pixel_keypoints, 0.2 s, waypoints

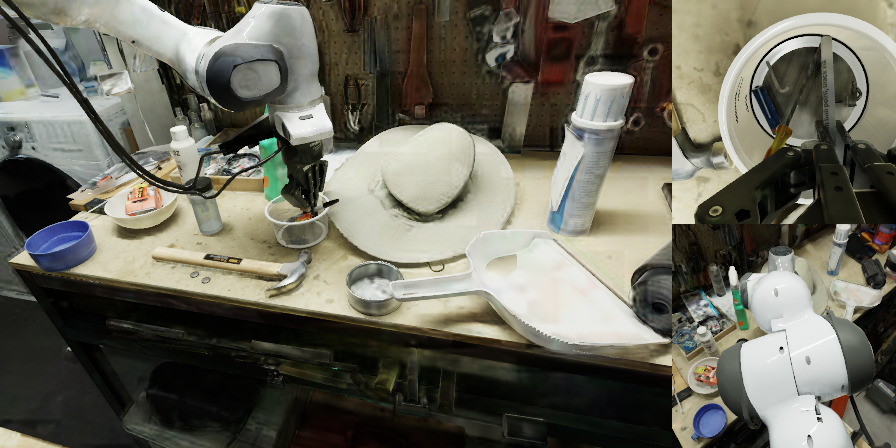R -47 -20 743, 8 82 57, 43 -54 72, 8. Camera 441, -8 -83 -56

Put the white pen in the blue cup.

R466387493471482497476473489
